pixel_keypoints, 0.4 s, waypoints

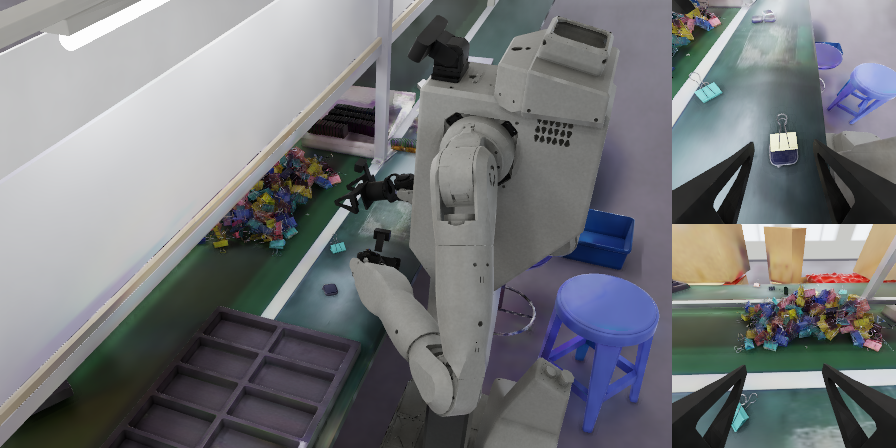R 25 -88 2192, -86 8 51, 40 -51 76, 89. L 126 122 2016, 23 8 97, 96 17 -24, 69. Camera 1304, 0 -83 -56

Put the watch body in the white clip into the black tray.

R543451500501470500515444500 L537585514561590514528581514
